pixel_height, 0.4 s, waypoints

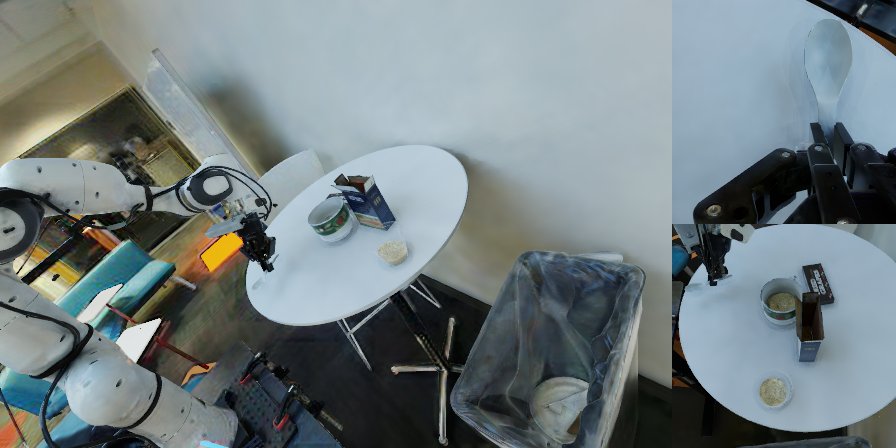R -503 474 704, -9 91 -40, -95 3 30, 11. Camera 519, -29 50 81, 87 50 0

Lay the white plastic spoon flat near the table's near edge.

R271271025502499500489
